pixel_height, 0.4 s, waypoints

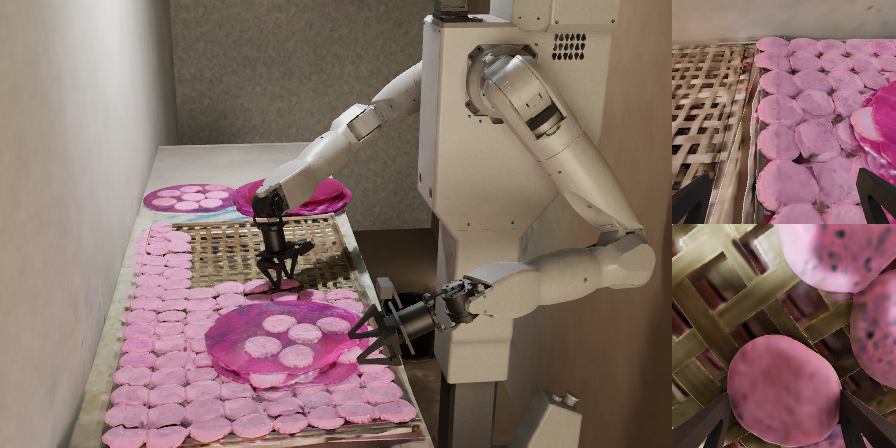R -141 874 1959, 19 98 -9, -45 1 -89, 67. L 43 730 1334, -91 38 -14, -15 0 99, 89. Camera 909, 0 34 94, 100 0 0

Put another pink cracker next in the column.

R283280035499500500515 L359346179500500500500
